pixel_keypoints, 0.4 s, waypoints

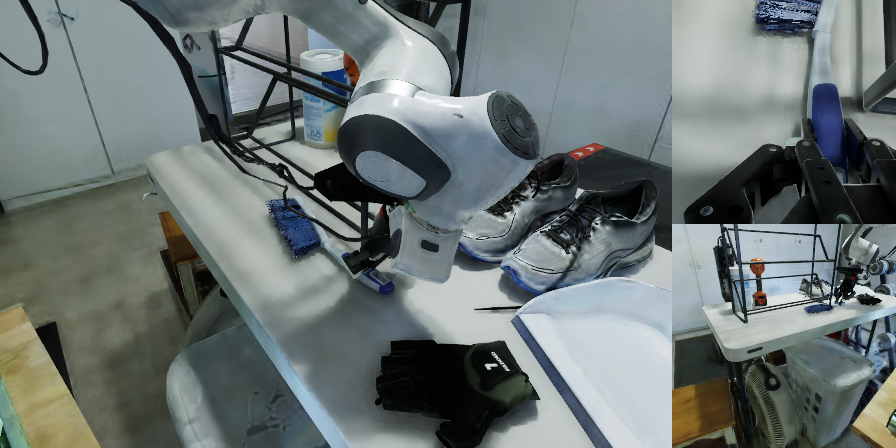R 40 64 681, -34 45 83, 77 -38 52, 27. Camera 437, -3 -85 -53

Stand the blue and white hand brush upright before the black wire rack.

R520498416503549461511535436
